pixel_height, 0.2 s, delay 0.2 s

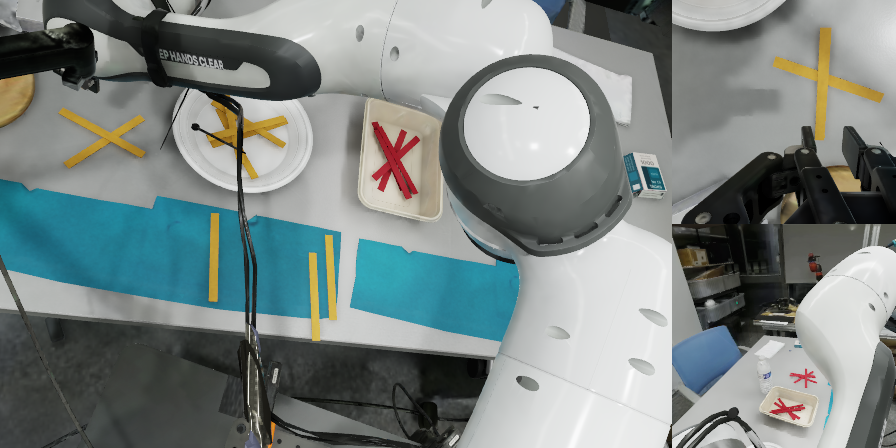R -96 733 494, 0 100 2, -40 1 -91, 27. Camera 865, 29 88 38, 95 -31 0

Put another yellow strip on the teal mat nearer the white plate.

R092070127498499501499
